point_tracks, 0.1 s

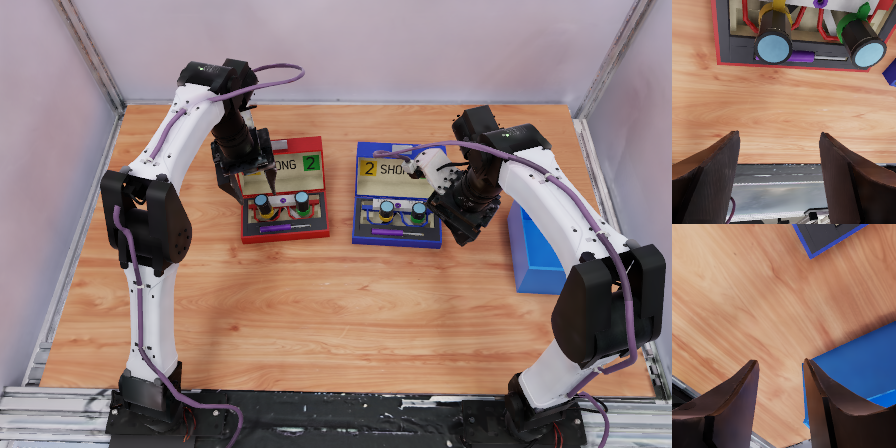R 228 12 915, -18 38 91, 59 -70 41, 35. L -152 -63 981, 16 52 84, 96 -29 -1, 57. Camera 942, -2 -53 -85
0: (495.7, 202.2, 0.806)
1: (456.9, 241.5, 0.904)
2: (471.8, 219.9, 0.926)
10: (235.5, 150.7, 0.880)
11: (275.5, 185.2, 0.981)
12: (236.6, 197.0, 0.981)

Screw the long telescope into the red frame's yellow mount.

0: (495.6, 202.1, 0.806)
1: (456.8, 241.5, 0.904)
2: (471.7, 219.9, 0.926)
10: (247.2, 152.6, 0.893)
11: (270.6, 177.7, 1.012)
12: (236.2, 197.1, 0.989)
